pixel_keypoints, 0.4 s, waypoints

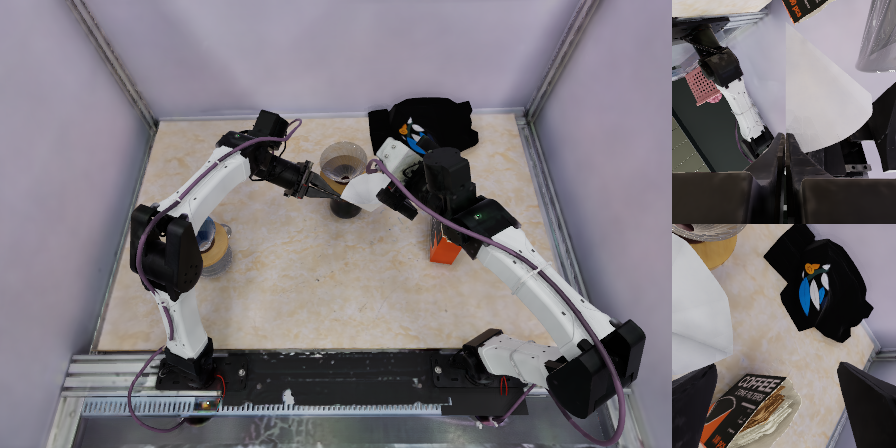R 161 -98 840, -30 -48 82, 59 -77 -24, 91. L 0 -59 865, 87 36 35, 39 -92 -2, 0. Camera 955, -4 -49 -87

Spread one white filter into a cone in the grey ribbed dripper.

R602461511552452503588385501 L449424500502452500498465500
